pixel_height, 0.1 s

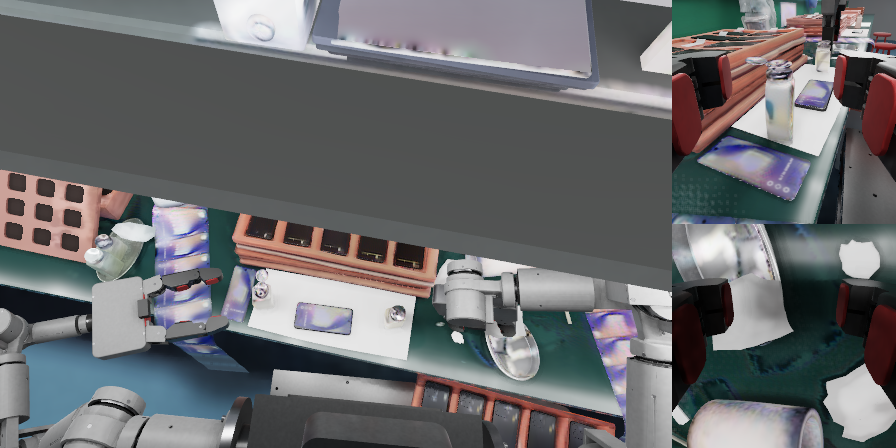R 419 1130 204, 38 92 -6, -91 38 17, 106. L -278 1025 253, 96 13 23, 23 6 -97, 106. Camera 1171, 1 91 41, 100 -2 0

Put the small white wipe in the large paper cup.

R483327041500500500499 L220299142500500500499
